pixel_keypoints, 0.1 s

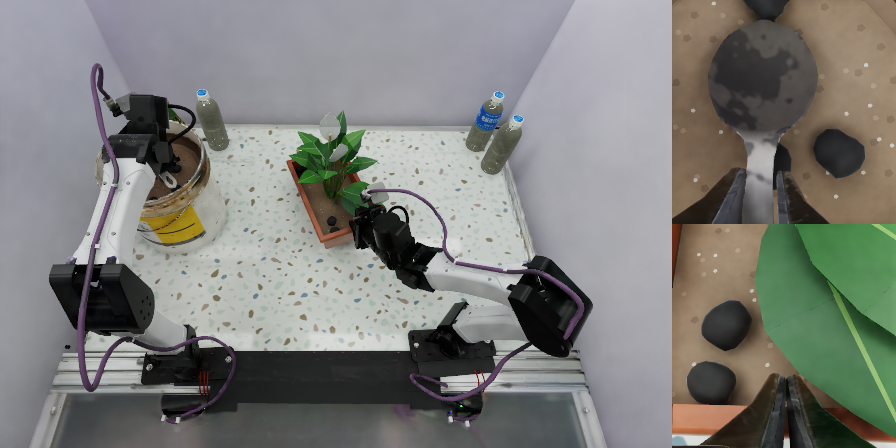R 41 -7 968, -46 -55 70, 89 -29 35, 0. L -404 -133 881, -50 -17 85, 78 -52 36, 11. Camera 951, 2 -51 -86

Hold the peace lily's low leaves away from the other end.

R542540502513500503520496503 L326410512323406508315411513
